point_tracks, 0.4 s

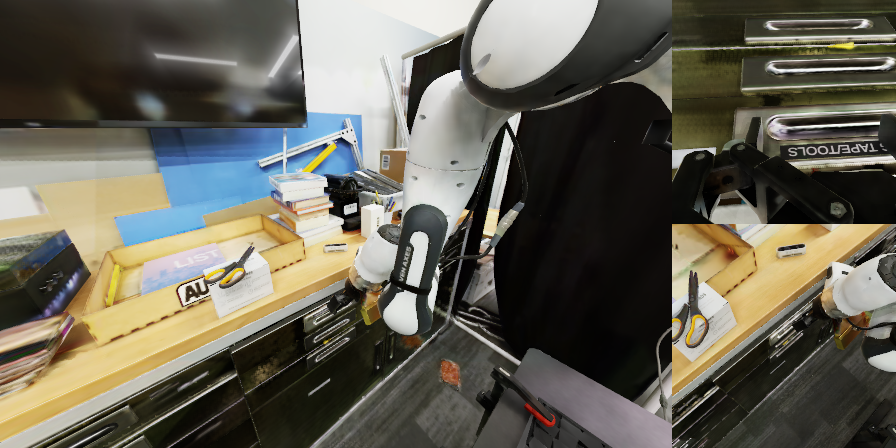R 27 259 659, -27 70 66, -80 21 -56, 88. Camera 717, -4 -93 -37
0: (357.6, 286.8, 0.580)
1: (357.4, 298.7, 0.689)
2: (330.7, 313.4, 0.630)

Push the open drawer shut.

0: (355.5, 285.2, 0.591)
1: (355.4, 296.8, 0.701)
2: (329.0, 311.1, 0.641)
